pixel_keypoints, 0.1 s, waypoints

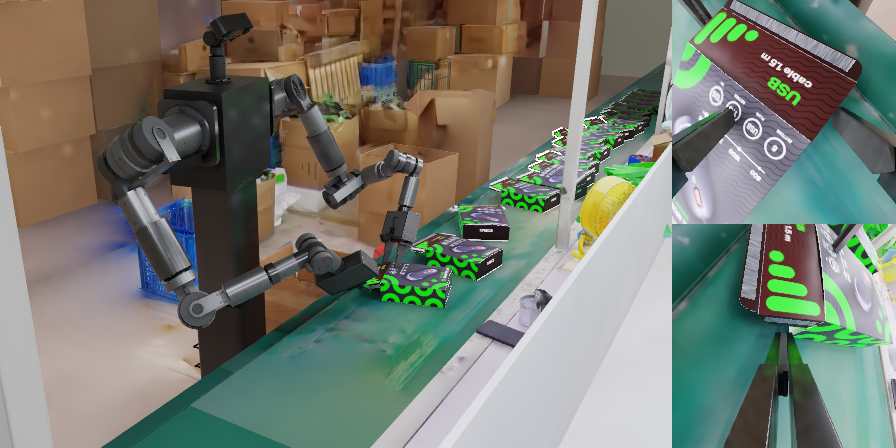R 89 183 1972, 54 45 71, 83 -40 -38, 0. L 163 118 2100, -25 96 -7, -34 -2 94, 80. Camera 888, 0 -94 -34

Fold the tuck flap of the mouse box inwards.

R501565501521592501527589501 L564501501548557498561561502
